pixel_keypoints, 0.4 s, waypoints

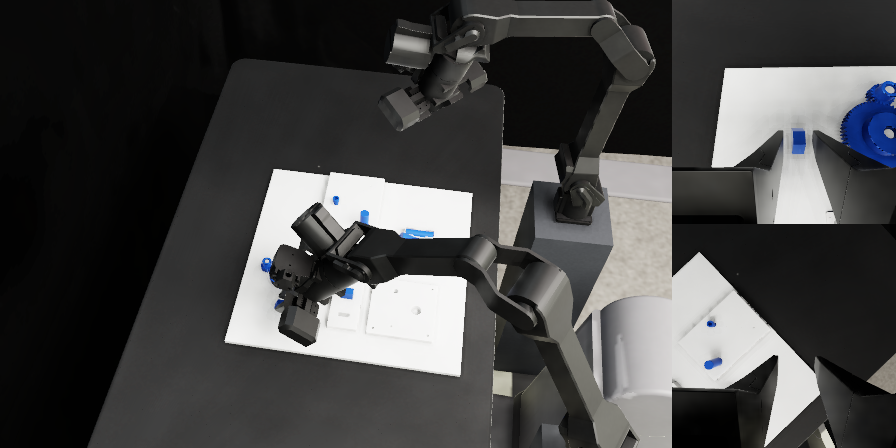R 145 -189 1288, -19 36 91, 81 -47 35, 28. L -87 129 1249, -63 39 68, 18 -77 61, 22. Camera 1096, 0 -62 -79

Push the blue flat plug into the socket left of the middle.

R607278500573344499596325501 L493579500450606496446626505
